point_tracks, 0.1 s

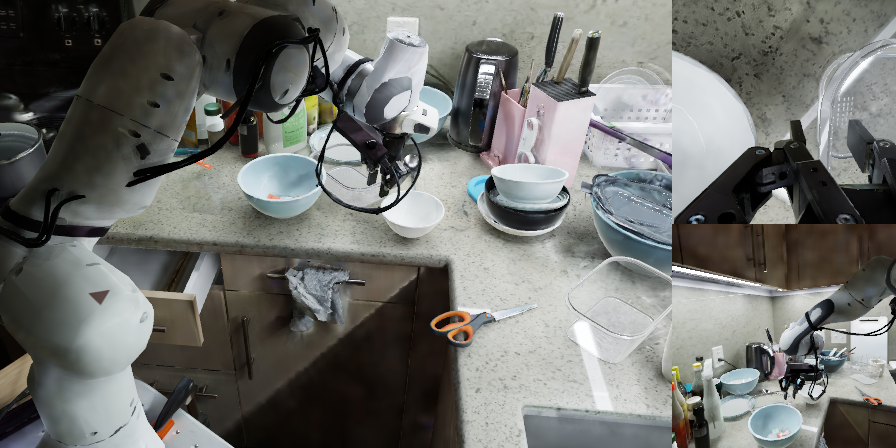R 88 -81 1296, -11 70 70, -58 -62 53, 34. Camera 766, 0 -80 -60
0: (387.4, 140.5, 1.212)
1: (385.6, 193.5, 1.282)
2: (369.8, 178.5, 1.311)

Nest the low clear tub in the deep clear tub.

0: (387.6, 140.1, 1.212)
1: (385.8, 193.0, 1.282)
2: (369.9, 178.0, 1.310)
